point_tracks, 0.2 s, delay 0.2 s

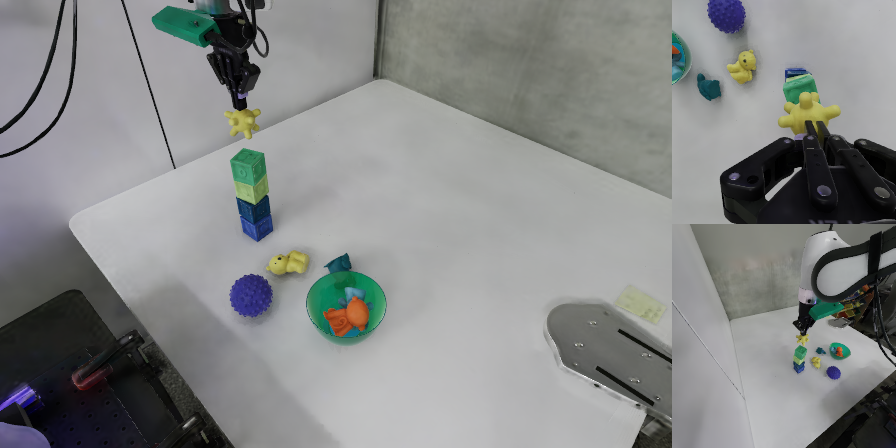R -188 -236 805, 1 74 67, -74 -45 50, 8. Camera 722, 1 -73 -69
0: (228.2, 38.2, 0.724)
1: (243.9, 104.8, 0.798)
2: (235.0, 100.4, 0.812)

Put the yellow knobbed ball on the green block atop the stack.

0: (228.2, 48.1, 0.732)
1: (242.3, 112.4, 0.808)
2: (235.9, 109.1, 0.818)
